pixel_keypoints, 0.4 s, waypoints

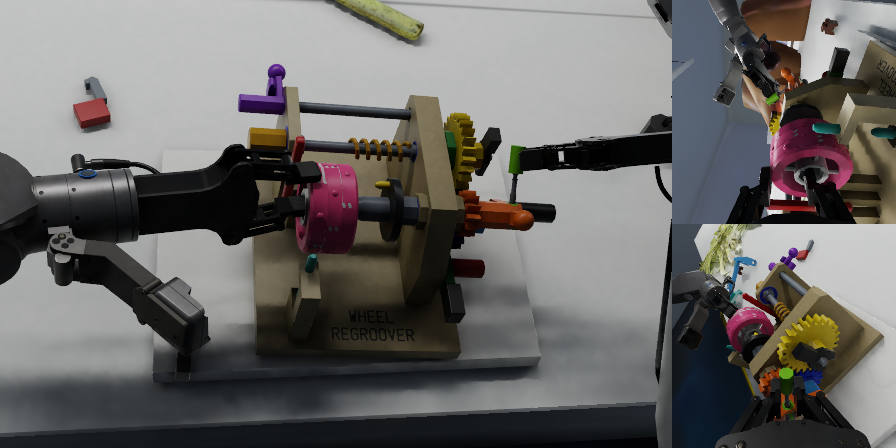R 169 -57 817, -98 8 17, 16 -14 98, 12. L -28 -28 772, 93 -11 34, -18 69 70, 31. Camera 750, 19 -56 -81

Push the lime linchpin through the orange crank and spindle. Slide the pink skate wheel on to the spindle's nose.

R831394503690416510689413496 L324469500463477497472418501
